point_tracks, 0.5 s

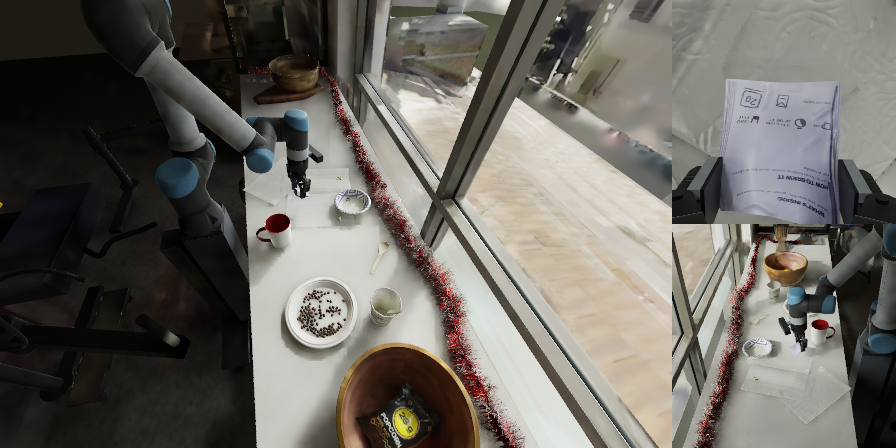R -145 -130 1055, -8 70 71, 60 60 -53, 53. Camera 836, 0 -64 -77
0: (298.0, 164.0, 0.970)
1: (293.8, 185.5, 1.075)
2: (303.6, 195.7, 1.036)

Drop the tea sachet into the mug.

0: (304.3, 155.1, 0.965)
1: (293.8, 180.6, 1.047)
2: (302.6, 188.4, 1.016)
